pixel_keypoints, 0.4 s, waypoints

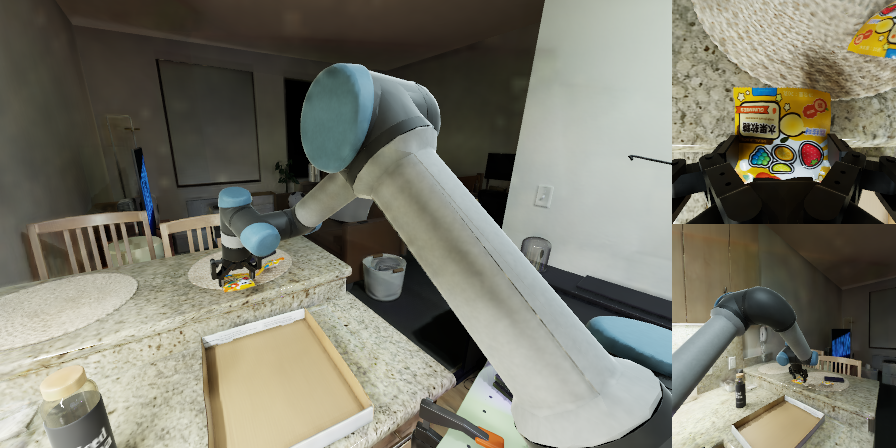R -299 171 819, -18 82 54, 85 -14 50, 75. Camera 466, 1 -96 -29

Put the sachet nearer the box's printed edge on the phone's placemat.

R398526647388573631402564620
